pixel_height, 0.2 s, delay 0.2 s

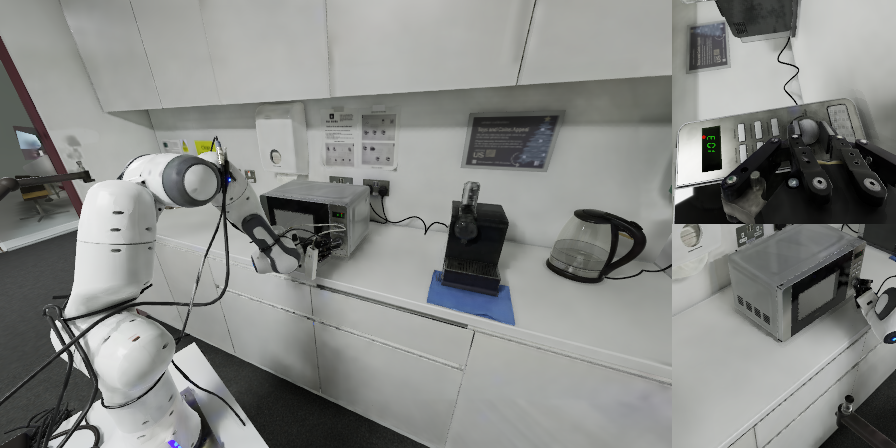R -14 511 919, 85 7 52, -14 99 9, 28. Camera 594, -2 41 91, 100 4 0

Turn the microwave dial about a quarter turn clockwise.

R337243086538500550473
